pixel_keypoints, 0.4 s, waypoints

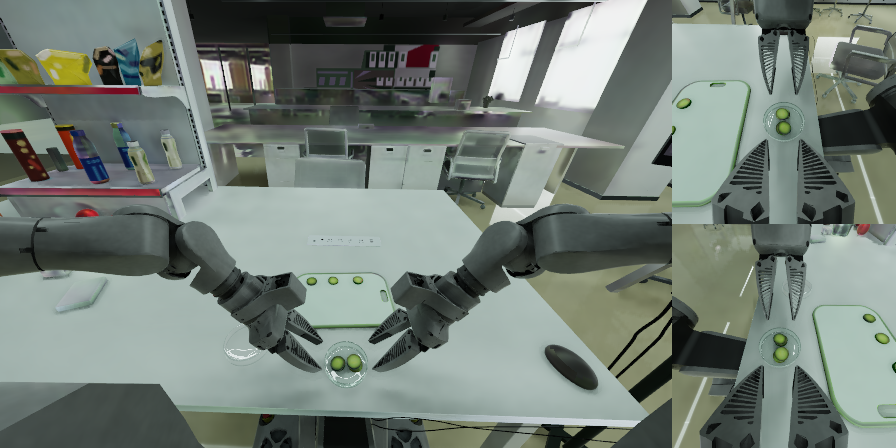R 91 278 532, -58 71 41, -1 -50 86, 53. L -45 278 530, 56 71 42, 1 50 -86, 52. Base. Camera 557, 1 -87 -50

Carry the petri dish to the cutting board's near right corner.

R575660523539730516535678524 L448660524482730518484678526 B500500500
